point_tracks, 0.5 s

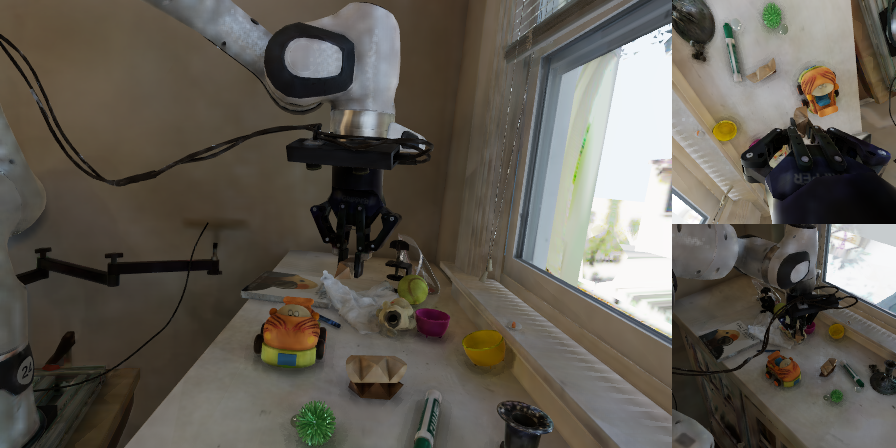R 22 63 555, -7 98 16, -91 -13 38, 21. Camera 266, 8 -99 -14
0: (357.3, 184.8, 0.536)
1: (364.0, 269.5, 0.547)
2: (338.0, 264.7, 0.563)

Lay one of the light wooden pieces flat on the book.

0: (331.6, 180.6, 0.618)
1: (331.5, 253.7, 0.631)
2: (320.8, 251.8, 0.639)
